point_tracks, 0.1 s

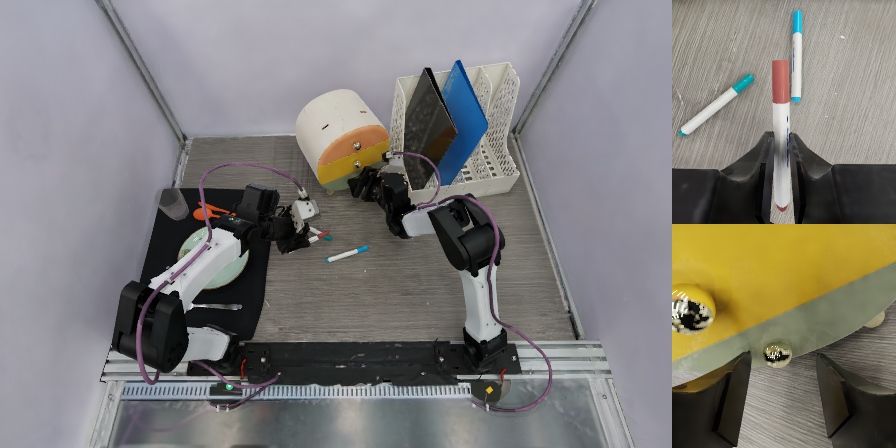R 70 -128 1107, -41 -64 65, 84 0 54, 54. L -75 40 948, 75 8 65, 34 80 -49, 12. Camera 963, -3 -50 -87
0: (378.9, 205.4, 1.029)
1: (349.2, 180.7, 1.087)
2: (369.2, 182.2, 1.127)
10: (265.9, 237.1, 0.870)
11: (308.7, 244.8, 0.940)
12: (304.9, 234.6, 0.956)

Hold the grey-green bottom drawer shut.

0: (379.7, 205.5, 1.028)
1: (349.5, 180.9, 1.086)
2: (369.9, 182.3, 1.127)
10: (265.9, 237.1, 0.870)
11: (308.0, 242.9, 0.943)
12: (305.6, 236.6, 0.953)
